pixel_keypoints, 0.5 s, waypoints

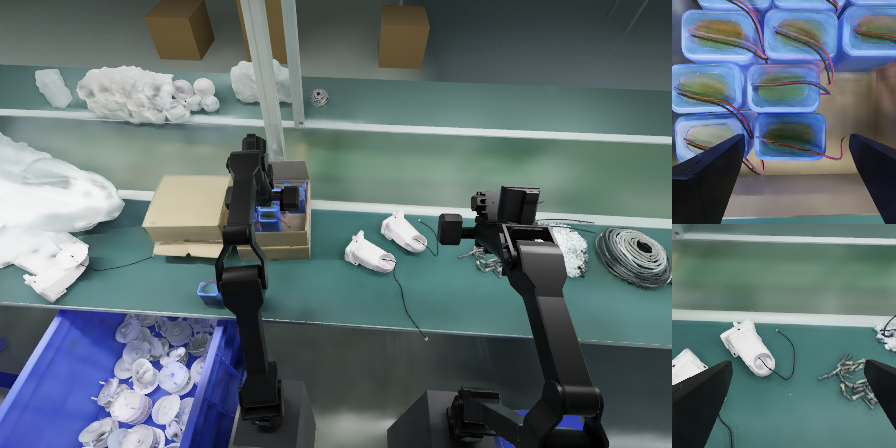R 302 -4 735, 2 -25 97, 100 2 -2, 86. L -188 -40 922, 0 35 94, 100 -1 0, 68. Camera 876, 1 -62 -79

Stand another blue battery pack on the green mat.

R659520500 L427460519453486517418487518
